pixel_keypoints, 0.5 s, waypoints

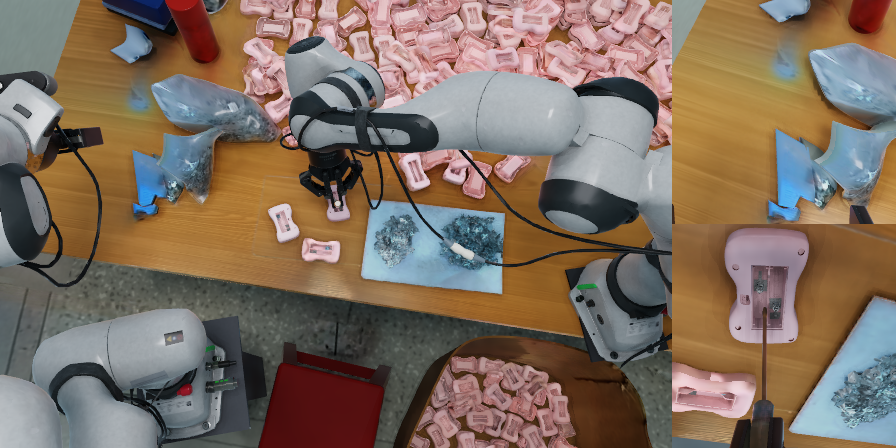R 2 -49 1132, 15 71 68, 97 -22 1, 13. L -439 -134 863, -9 -20 98, 99 -15 6, 90. Camera 1179, 0 -28 -96

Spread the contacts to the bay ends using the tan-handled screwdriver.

R489396503494465502503462502
